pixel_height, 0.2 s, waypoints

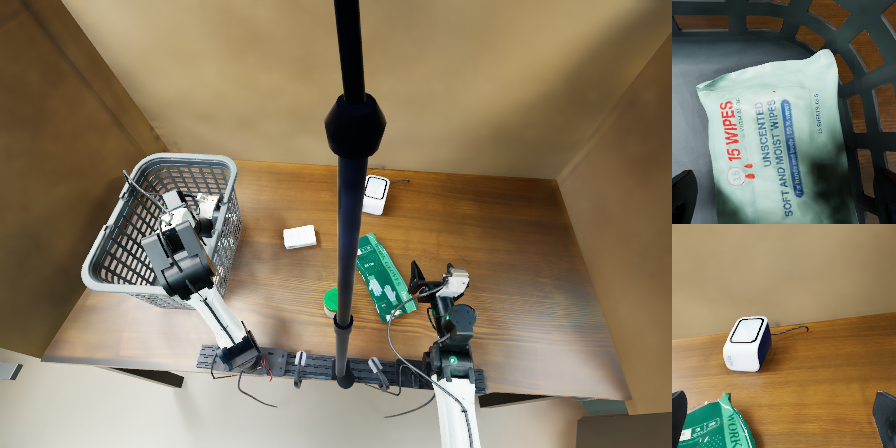R 273 788 373, -5 5 100, 98 19 4, 102. L -368 909 570, 26 83 50, 97 -19 -17, 86. Camera 979, 1 84 54, 100 -1 0

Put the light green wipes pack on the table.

R433267191500500500500 L223233047495500499501
